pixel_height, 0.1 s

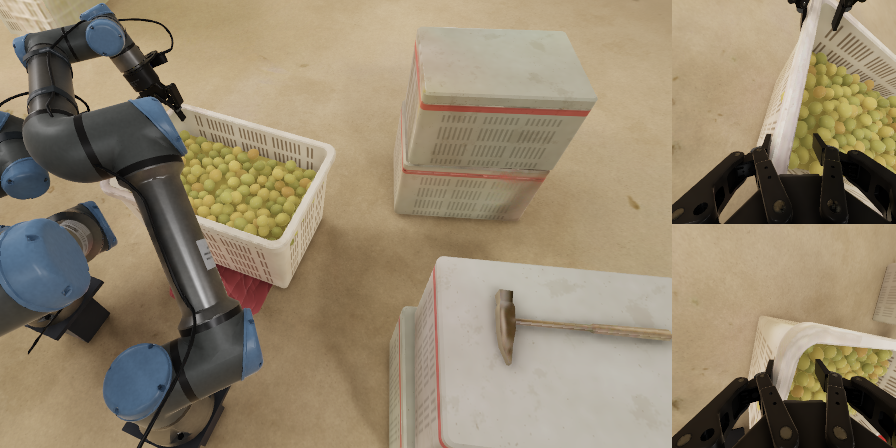R -472 794 928, 38 90 -19, 91 -41 -8, 56. L -555 793 720, 41 84 37, 91 -40 -8, 56. Camera 1073, 0 82 57, 100 0 0

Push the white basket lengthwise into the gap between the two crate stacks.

R175120279500500500501 L125173281500500499499
